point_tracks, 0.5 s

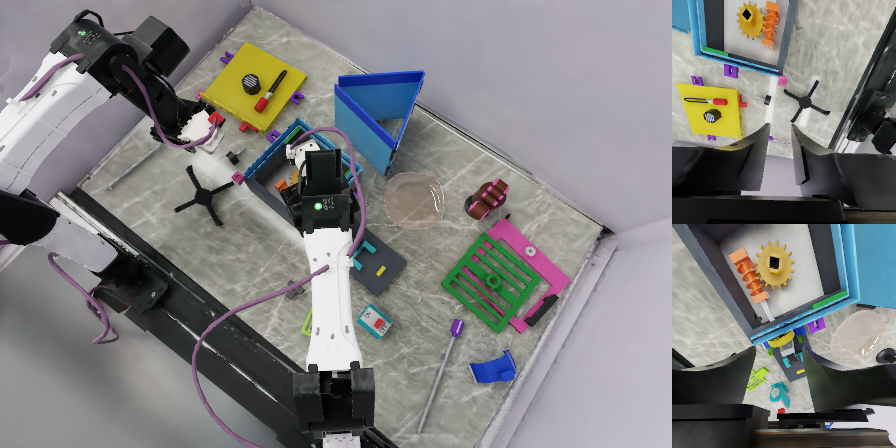R -25 -27 778, -15 -17 97, 89 -45 6, 75. L -270 -161 723, 39 41 83, -47 86 -21, 35. Camera 883, 0 -25 -97
0: (332.1, 220.7, 0.661)
1: (304.0, 221.5, 0.775)
2: (344.2, 201.4, 0.781)
10: (149.4, 100.4, 0.624)
11: (191.0, 153.6, 0.718)
12: (206.1, 131.1, 0.729)

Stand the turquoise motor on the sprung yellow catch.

0: (348.2, 253.6, 0.632)
1: (319.5, 261.4, 0.746)
2: (357.8, 234.4, 0.756)
10: (149.3, 100.4, 0.624)
11: (191.1, 153.6, 0.718)
12: (206.0, 131.2, 0.729)
